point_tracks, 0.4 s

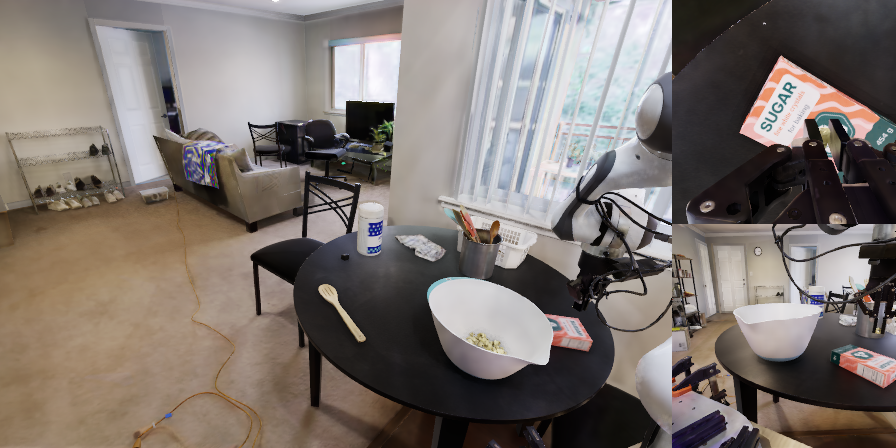R 679 225 898, 0 92 39, -96 12 -26, 12. Camera 706, 1 -91 -41
0: (594.6, 267.9, 0.851)
1: (585.6, 304.3, 0.903)
2: (576.6, 306.4, 0.894)

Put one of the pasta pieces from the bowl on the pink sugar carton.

0: (594.0, 281.7, 0.881)
1: (584.6, 315.7, 0.934)
2: (576.0, 317.9, 0.925)
